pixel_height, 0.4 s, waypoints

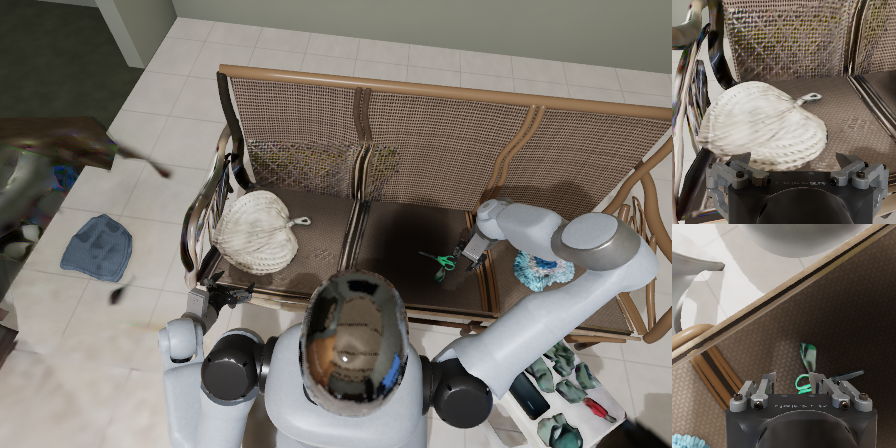R 422 1150 506, 0 100 0, -79 0 62, 39. L -264 1132 457, 28 57 77, 94 -2 -33, 102. Camera 1285, 2 87 49, 100 -2 0

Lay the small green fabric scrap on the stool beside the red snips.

R449262106500483500501
